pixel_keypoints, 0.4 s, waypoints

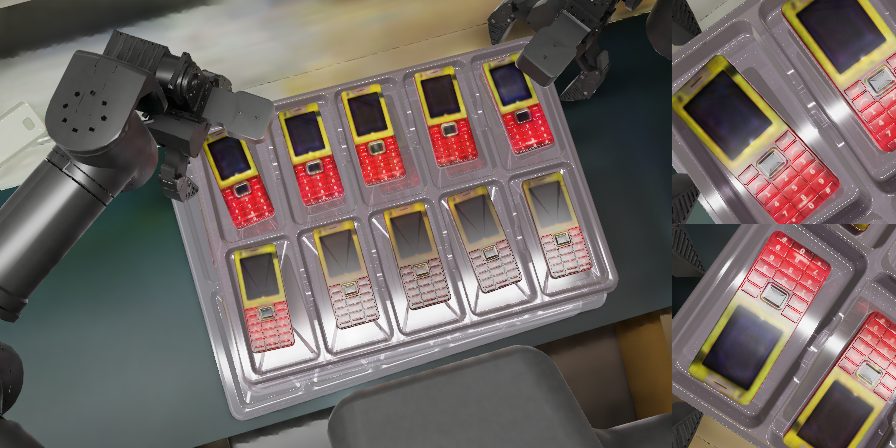R 266 -209 1022, -10 27 96, -76 -64 10, 108. L -173 -97 1002, 4 19 98, -34 93 -17, 108. Camera 1007, 0 -18 -98

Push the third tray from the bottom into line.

R730214498733323498661238500 L354345495357453496394325495
